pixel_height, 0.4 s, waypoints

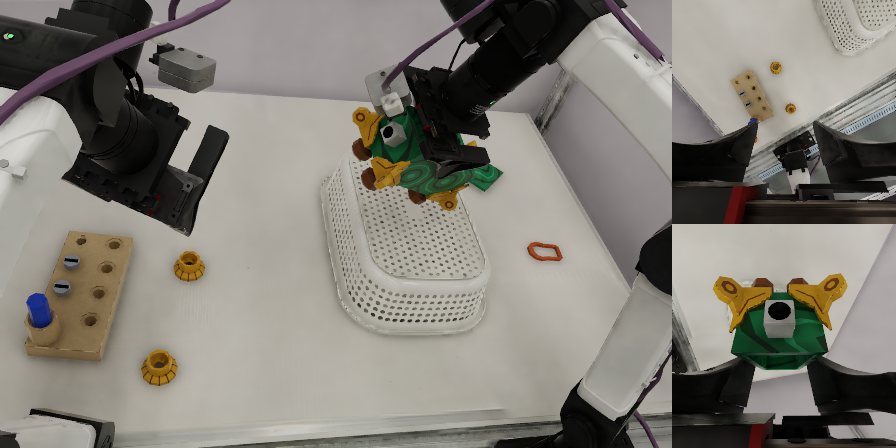R 209 457 601, -37 91 18, -31 -31 90, 74. L -106 462 443, 24 81 54, 93 -2 -38, 90. Camera 731, 14 71 69, 98 -19 0

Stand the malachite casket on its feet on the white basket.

R444159242515465446459 L145202268499496504501
